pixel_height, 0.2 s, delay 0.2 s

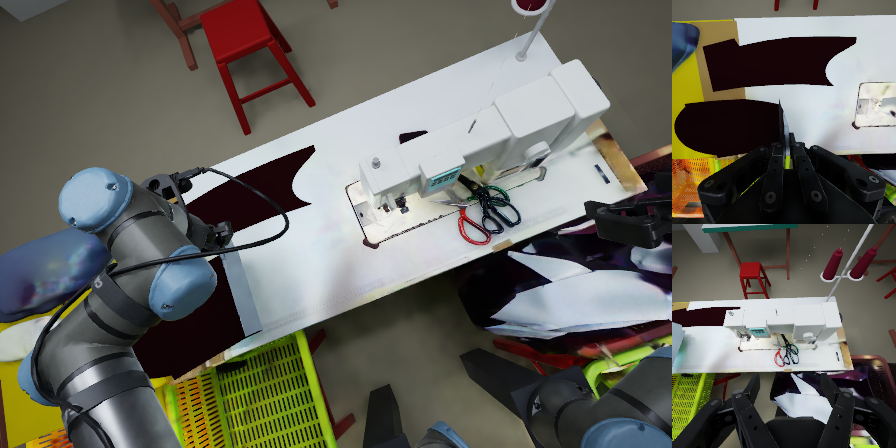R 300 450 132, -18 88 44, 93 1 36, 88. L -319 643 109, 0 100 0, 93 0 36, 9. Camera 880, -12 97 23, 99 13 0

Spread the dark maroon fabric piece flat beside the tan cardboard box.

L267241150500500500491
